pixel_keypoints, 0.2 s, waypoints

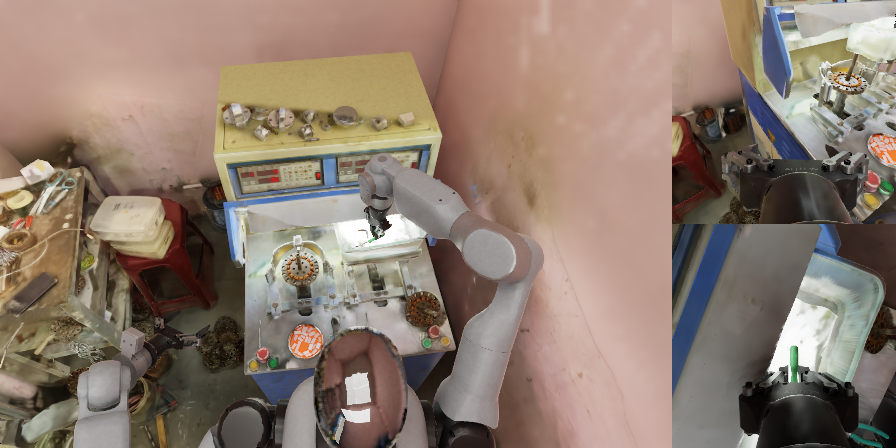R 120 38 1193, 2 55 84, 51 71 -48, 15. L -396 265 1103, 34 -26 90, 91 33 -25, 101. Camera 1226, -1 -56 -83

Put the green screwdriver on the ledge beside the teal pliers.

R542486499537515496541522502
